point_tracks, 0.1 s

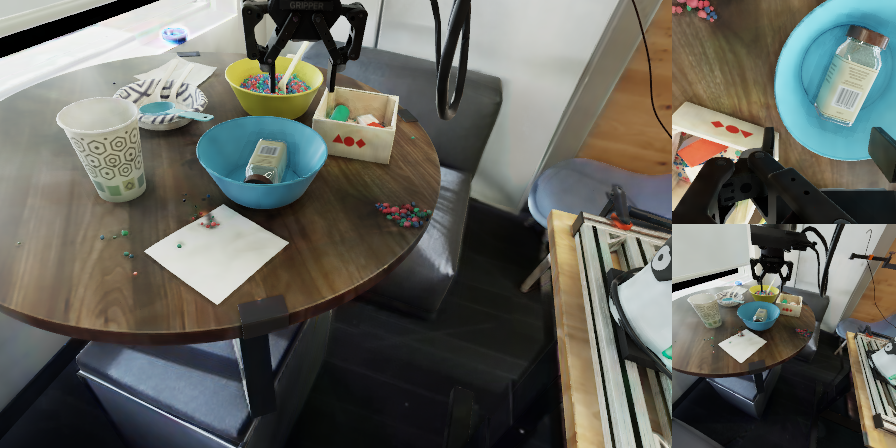R -44 -178 530, -10 69 72, -98 8 -20, 71. Camera 372, 9 -74 -67
0: (305.6, -16.0, 0.444)
1: (336.0, 86.4, 0.539)
2: (266.4, 87.0, 0.521)

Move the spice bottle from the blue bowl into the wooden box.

0: (274.5, 5.7, 0.451)
1: (310.8, 108.1, 0.537)
2: (240.5, 104.2, 0.528)
